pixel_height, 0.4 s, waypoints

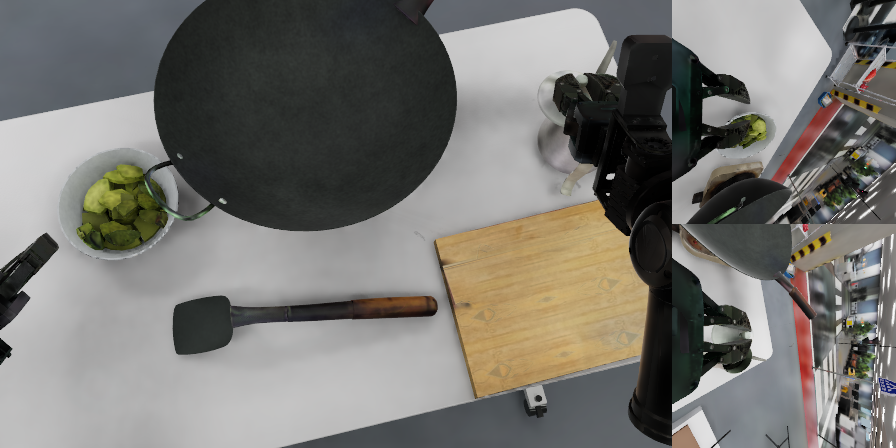R 310 774 471, 4 57 82, 100 -2 -3, 16. L -401 895 287, 7 66 75, 78 -50 38, 35. Camera 998, 0 94 34, 100 0 0

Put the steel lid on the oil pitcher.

R582079218500504500484 L040247104500500500501
